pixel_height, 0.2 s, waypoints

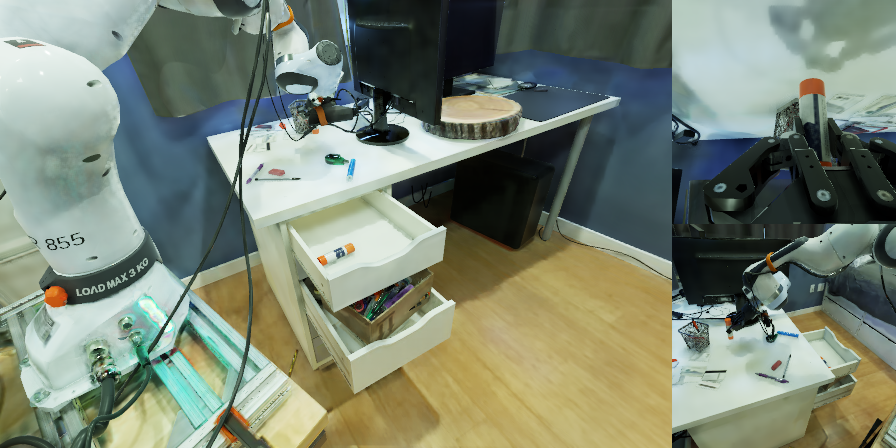R -107 344 1162, -24 67 70, -95 -1 -31, 27. Camera 432, -5 57 82, 100 9 0

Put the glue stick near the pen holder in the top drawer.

R315118089501500500473
